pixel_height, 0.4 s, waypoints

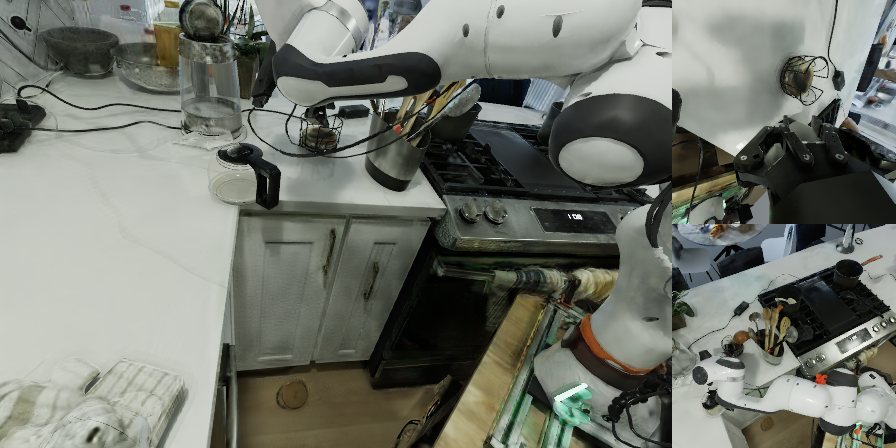R 29 296 789, 34 77 54, 16 -61 78, 42. Camera 439, 10 62 78, 99 -17 0

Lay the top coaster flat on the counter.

R310121103503510521500
